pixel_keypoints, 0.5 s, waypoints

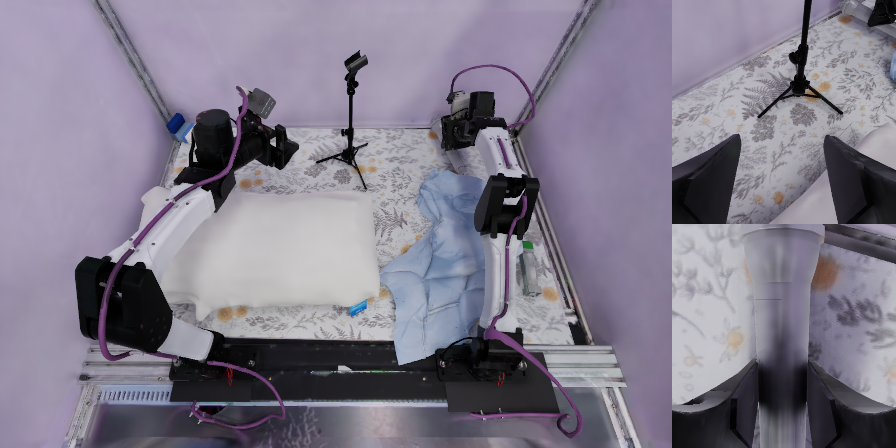R 356 -257 1090, -15 -23 96, 97 -23 10, 33. L -121 -195 787, 60 -56 57, 79 52 -32, 61. Camera 855, -2 -51 -86

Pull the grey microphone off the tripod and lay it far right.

R626386513597391511617383513 L409408497462384494434359497
